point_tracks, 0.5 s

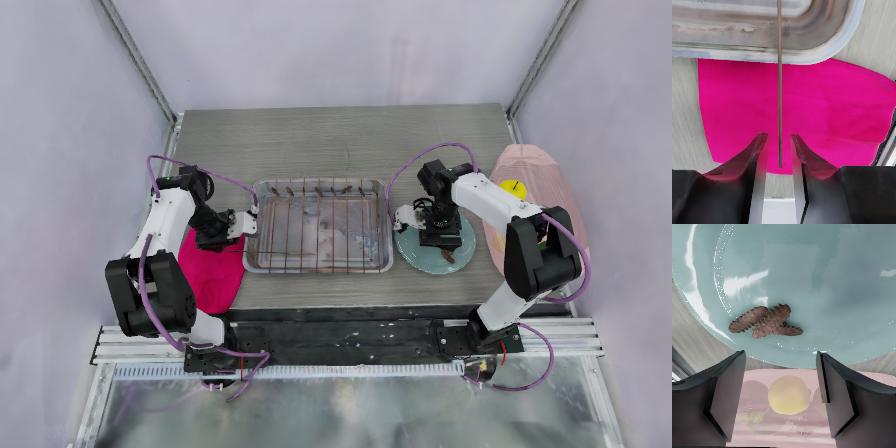R 293 36 968, 5 52 86, 3 -86 51, 60. L -290 54 932, 29 44 85, 7 87 -48, 17. Camera 941, -1 -47 -88
0: (457.8, 213.2, 0.866)
1: (449.1, 251.4, 0.948)
2: (445.3, 224.7, 0.989)
10: (192.2, 224.2, 0.830)
11: (220.8, 251.9, 0.923)
12: (222.1, 238.6, 0.941)

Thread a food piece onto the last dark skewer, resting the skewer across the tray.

0: (456.1, 216.6, 0.868)
1: (458.2, 254.5, 0.945)
2: (439.4, 231.9, 0.989)
10: (192.2, 224.1, 0.830)
11: (220.8, 252.1, 0.922)
12: (222.0, 238.5, 0.941)
